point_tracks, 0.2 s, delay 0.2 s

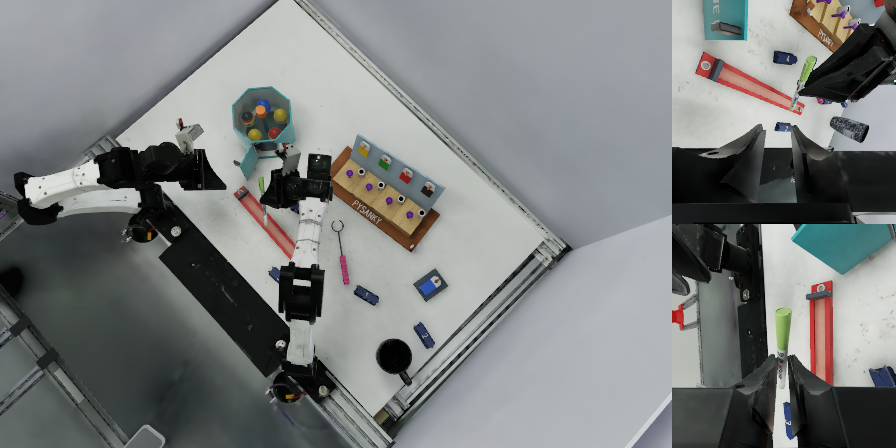R -185 -71 1391, -82 -14 55, 57 -29 77, 9. L -302 -103 1339, 72 -7 69, 69 4 -72, 29. Camera 1487, 0 -22 -98
0: (301.9, 202.5, 1.324)
1: (262.7, 198.8, 1.379)
2: (270.0, 196.0, 1.402)
10: (174.2, 184.6, 1.257)
11: (223.2, 183.9, 1.322)
12: (213.0, 184.1, 1.357)

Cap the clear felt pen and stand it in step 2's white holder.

0: (325.3, 206.3, 1.308)
1: (288.9, 192.0, 1.368)
2: (294.3, 188.9, 1.380)
10: (174.6, 184.7, 1.259)
11: (223.4, 183.9, 1.324)
12: (213.1, 184.1, 1.359)
